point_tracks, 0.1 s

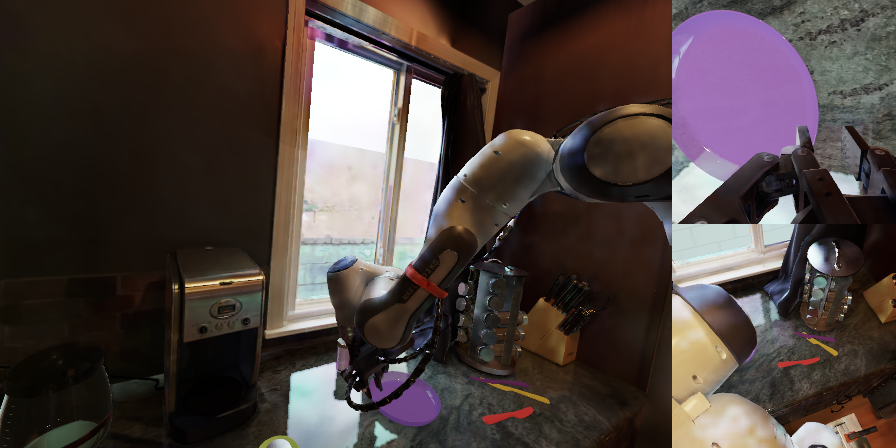R 92 407 660, 24 94 26, -85 33 -41, 30. Camera 528, 8 -99 -10
0: (363.2, 349.0, 0.628)
1: (381.2, 382.9, 0.670)
2: (365.2, 394.5, 0.649)

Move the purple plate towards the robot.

0: (362.8, 349.7, 0.629)
1: (381.2, 383.5, 0.670)
2: (365.2, 395.3, 0.650)
